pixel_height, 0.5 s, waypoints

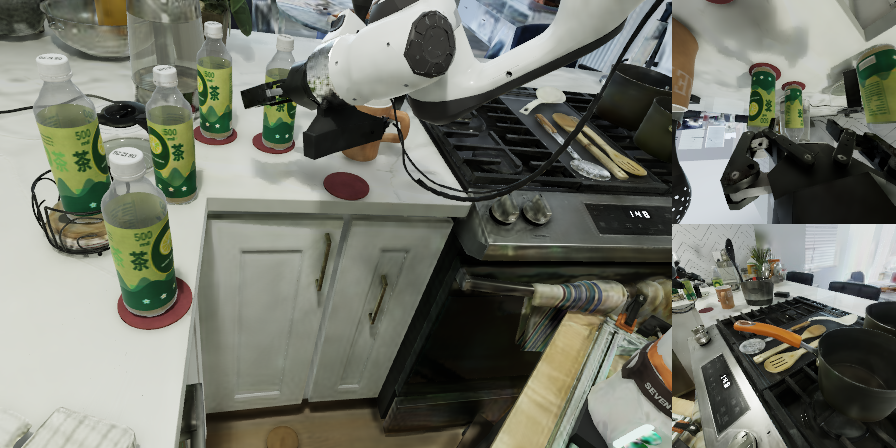R -67 311 688, -56 54 63, -75 -1 -66, 88. Camera 461, 10 63 77, 99 -15 0

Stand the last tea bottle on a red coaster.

R211127158502455499501
